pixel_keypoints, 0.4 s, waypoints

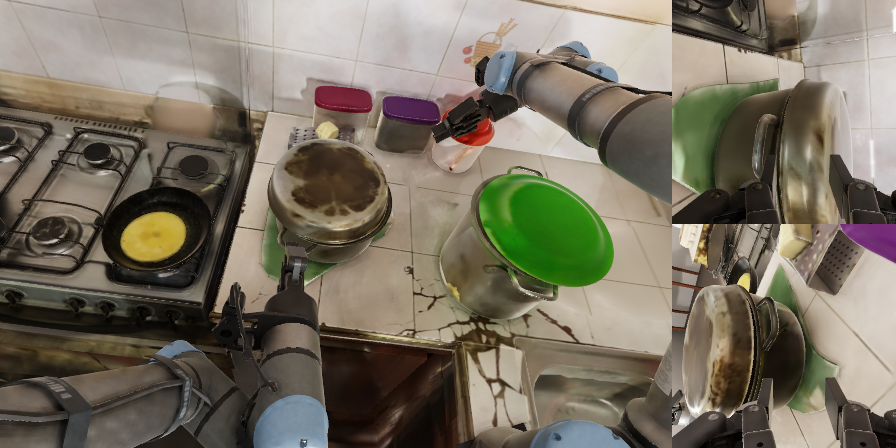R 230 -203 887, -86 45 23, 32 14 94, 38. L -77 56 654, -11 -56 82, 23 -82 -53, 37. Camera 751, 13 -56 -81

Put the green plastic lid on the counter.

R735352494684388490682405495 L455629500457528498451571502
